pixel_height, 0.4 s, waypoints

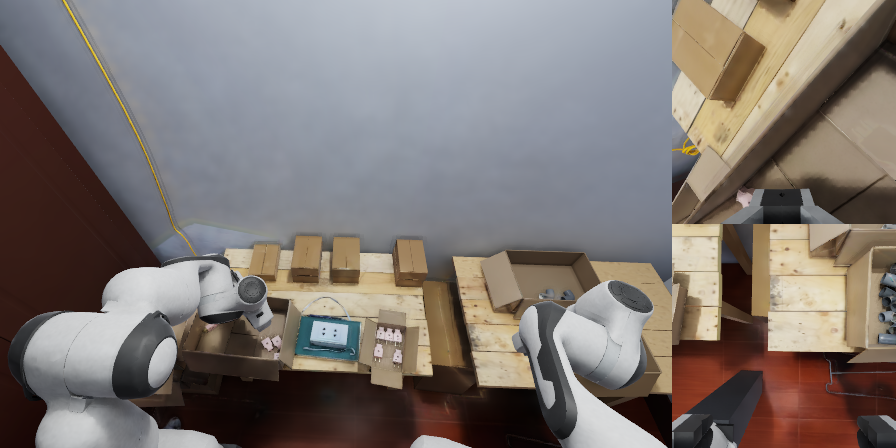R 501 809 274, -2 100 0, 100 2 -3, 78. L -289 1014 500, -28 91 32, 55 42 -72, 0. Camera 1140, 0 77 64, 100 0 0

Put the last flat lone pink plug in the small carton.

R548352331500500500500 L213299119515469513500
